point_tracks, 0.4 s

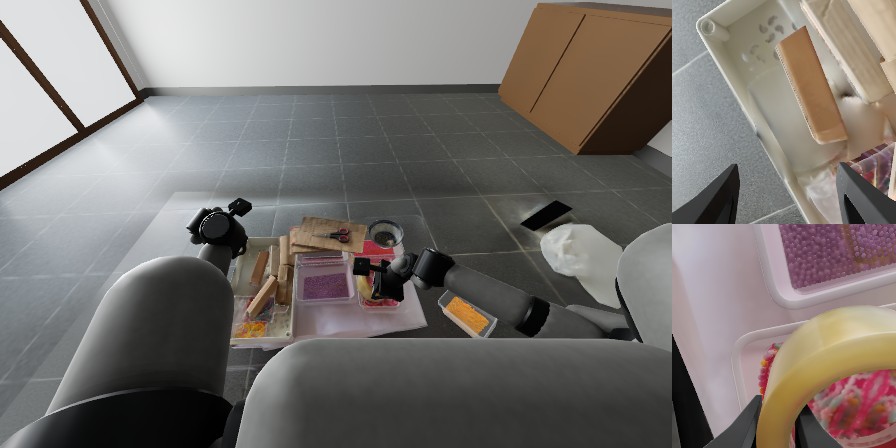R 111 197 662, -37 64 67, 16 -67 72, 17. L -280 64 653, 4 39 92, 90 40 -20, 49. Base. Camera 894, -1 -69 -72
0: (398.6, 272.7, 0.581)
1: (374.9, 299.7, 0.649)
2: (375.4, 288.1, 0.675)
10: (213.1, 231.5, 0.542)
11: (245.6, 252.3, 0.646)
12: (225.5, 242.0, 0.660)
base: (0.000, 0.000, 0.000)

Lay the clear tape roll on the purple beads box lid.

0: (401.3, 262.4, 0.549)
1: (376.2, 288.5, 0.625)
2: (376.5, 282.0, 0.639)
10: (213.2, 231.6, 0.542)
11: (245.7, 252.4, 0.646)
12: (225.4, 241.9, 0.660)
base: (0.000, 0.000, 0.001)
